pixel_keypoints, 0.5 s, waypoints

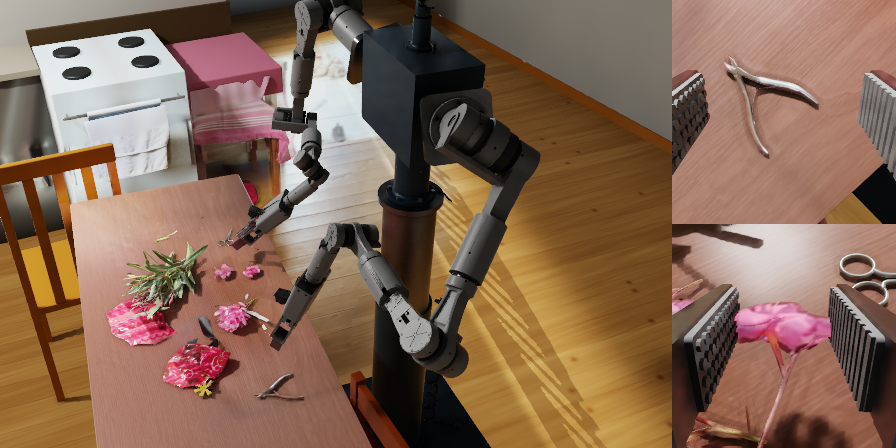R -269 44 2061, -72 51 48, 15 -55 82, 39. L -114 241 1601, -35 68 65, 40 -52 76, 65. Base. Camera 1261, 0 -83 -56

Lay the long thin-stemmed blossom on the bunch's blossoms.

R431500468408560460401535460 L466614500458646501438684498
